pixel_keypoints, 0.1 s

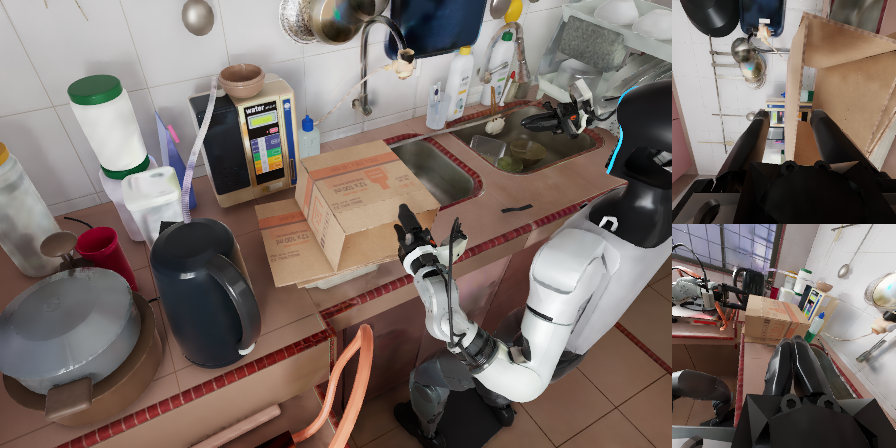R 396 -208 873, -99 13 -3, -13 -87 48, 0. L 125 -5 795, -25 -68 69, 4 71 71, 46. Camera 747, 0 -72 -69

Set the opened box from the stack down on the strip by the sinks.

R745341500691356500687346500 L587545538554499528557465536
